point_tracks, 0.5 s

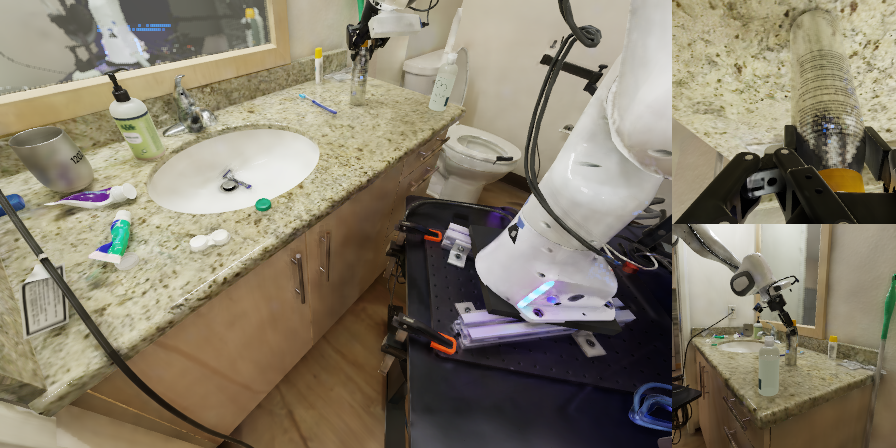R 78 -514 824, -22 27 94, -93 24 -28, 51. Camera 369, 4 -70 -71
0: (375.3, 17.4, 0.712)
1: (371.6, 55.3, 0.835)
2: (350.8, 56.8, 0.814)

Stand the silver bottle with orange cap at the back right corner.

0: (380.4, -12.7, 0.721)
1: (371.4, 29.5, 0.838)
2: (362.3, 29.7, 0.830)
